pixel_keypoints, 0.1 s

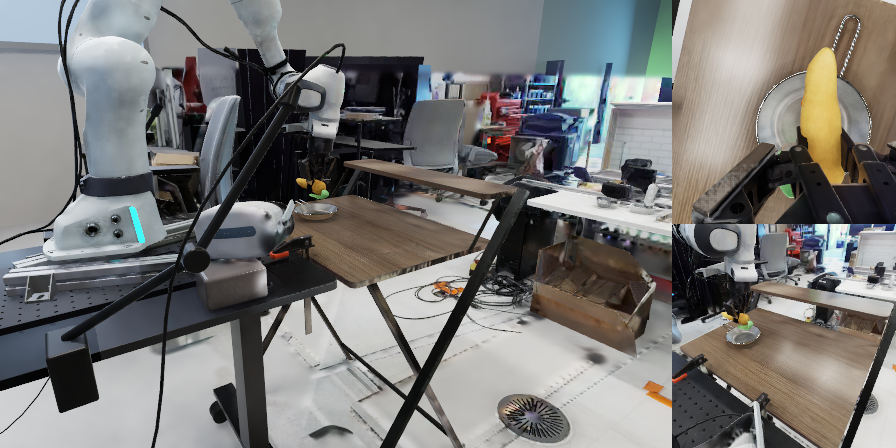R -68 -116 1279, -16 89 43, 64 -23 73, 27. Camera 370, 0 -95 -30

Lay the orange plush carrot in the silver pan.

R485387501476444509480443493
